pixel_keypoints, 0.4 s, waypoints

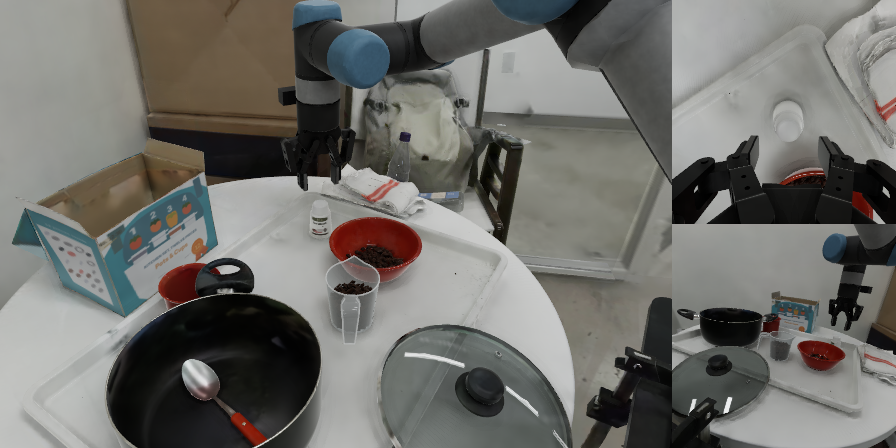R -31 -85 898, 0 84 55, 91 -23 36, 54. Camera 544, 0 -84 -55

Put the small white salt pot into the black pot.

R484381533465473530503460531
